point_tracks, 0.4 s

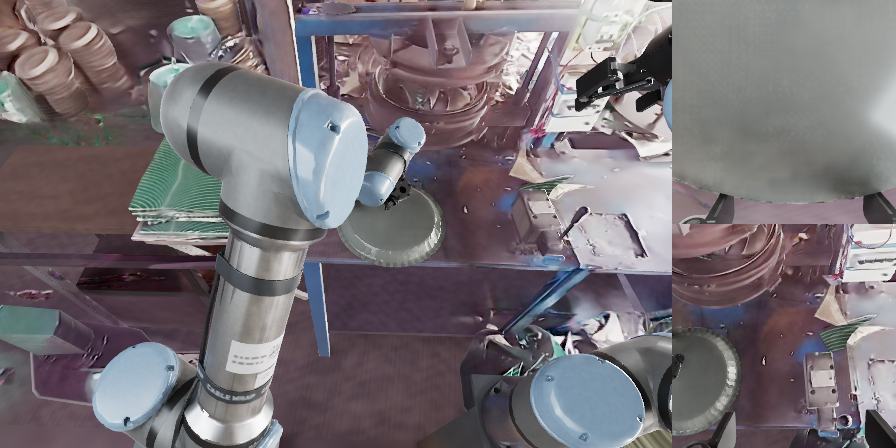R 413 -179 549, 3 15 99, 100 3 -4, 88. L 48 -78 1008, -32 34 88, -60 65 -47, 88. Camera 783, -2 -59 -81
0: (677.9, 58.6, 0.430)
1: (570.6, 105.7, 0.551)
2: (643.1, 107.0, 0.547)
10: (370.7, 176.6, 0.902)
11: (341.9, 208.2, 0.983)
12: (364.1, 184.7, 1.034)

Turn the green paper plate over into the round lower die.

10: (395.3, 188.3, 0.874)
11: (363.5, 219.7, 0.955)
12: (385.3, 194.8, 1.005)
